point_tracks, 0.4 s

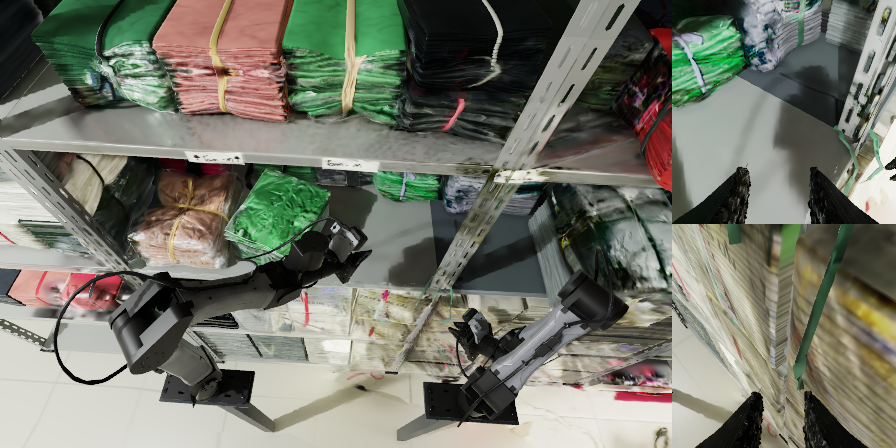R 345 303 1066, -57 -23 79, 75 -54 38, 23. L 66 59 878, 78 -25 58, 56 69 -46, 32. Camera 954, 1 -56 -83
0: (492.2, 348.5, 0.971)
1: (450.1, 332.8, 1.058)
2: (459.2, 323.3, 1.074)
10: (323.4, 264.3, 0.809)
11: (369.9, 256.4, 0.866)
12: (357.0, 240.9, 0.890)

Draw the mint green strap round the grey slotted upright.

0: (504.4, 344.3, 0.938)
1: (460.0, 328.4, 1.025)
2: (469.5, 318.3, 1.041)
10: (323.4, 264.3, 0.809)
11: (370.1, 256.6, 0.865)
12: (356.9, 240.7, 0.890)
